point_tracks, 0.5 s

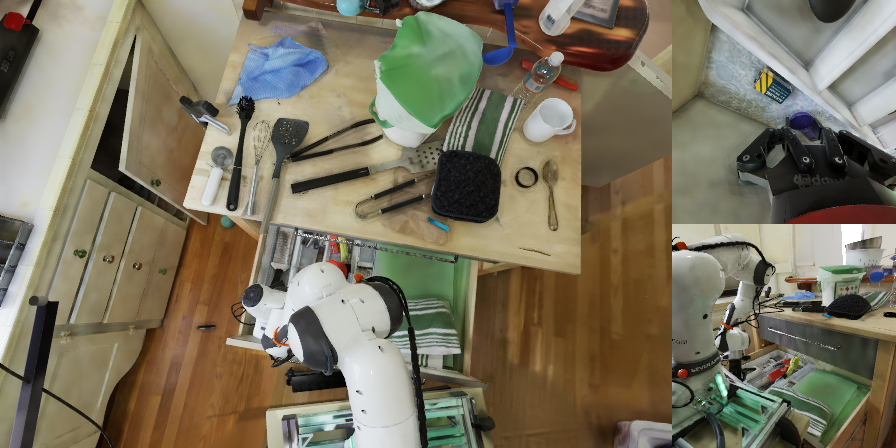R -154 365 1261, 22 49 84, 89 -45 3, 44. Camera 914, 0 -24 -97
0: (280.9, 317.5, 1.160)
1: (284.6, 330.7, 1.260)
2: (300.8, 322.4, 1.262)

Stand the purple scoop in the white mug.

0: (273.7, 311.9, 1.106)
1: (283.4, 323.3, 1.207)
2: (289.6, 320.1, 1.208)
